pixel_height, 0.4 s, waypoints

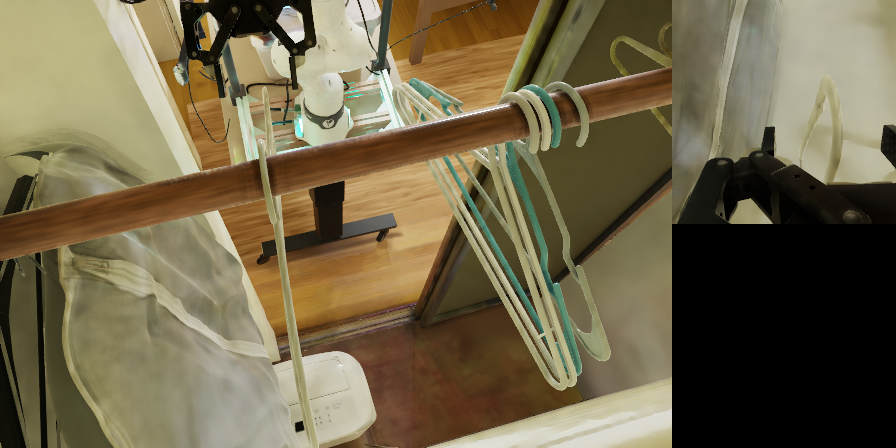R -89 472 390, 9 70 -71, 99 0 13, 76. Camera 1394, 0 91 42, 100 0 0

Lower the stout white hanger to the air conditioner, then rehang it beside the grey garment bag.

R262055915500498500508
